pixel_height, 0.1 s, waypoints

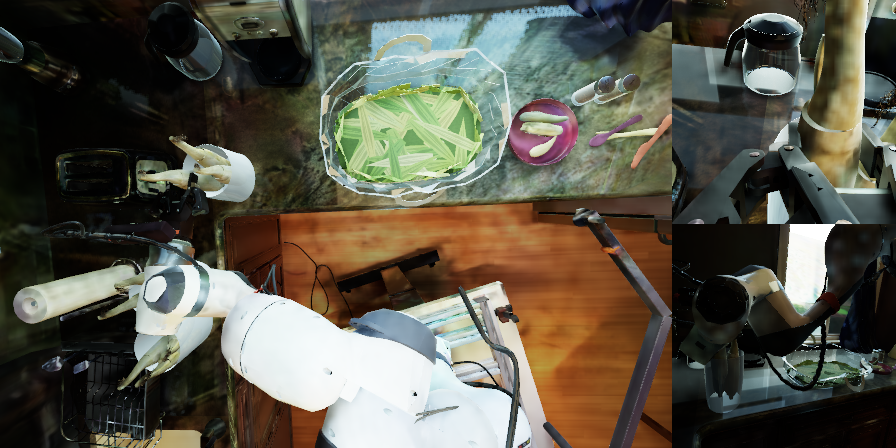R -410 639 64, -5 39 92, 99 -9 9, 42. Camera 1066, -7 100 -6, 100 7 0

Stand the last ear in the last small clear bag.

R186180403504501502460
